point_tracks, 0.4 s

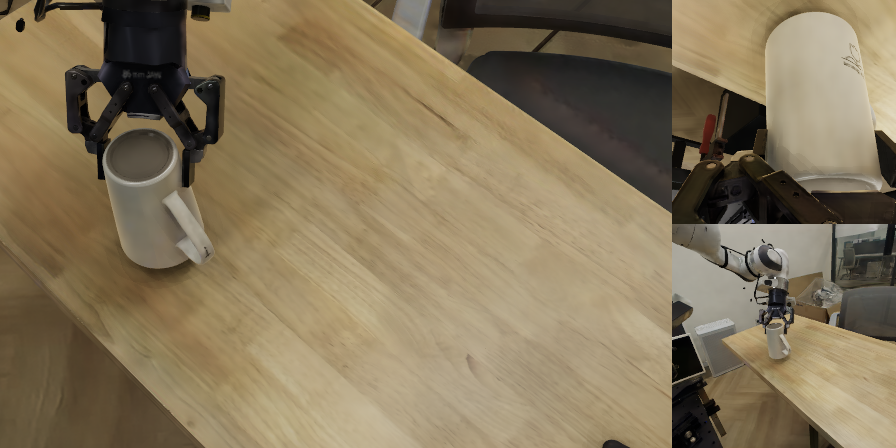R -178 -42 971, -6 94 34, 99 9 -8, 72. Camera 894, 0 -56 -83
0: (145.4, 51.1, 0.930)
1: (98.1, 174.6, 0.974)
2: (194.8, 182.8, 0.967)

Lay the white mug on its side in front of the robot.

0: (145.7, 50.5, 0.928)
1: (117.5, 175.5, 0.971)
2: (172.1, 180.9, 0.967)
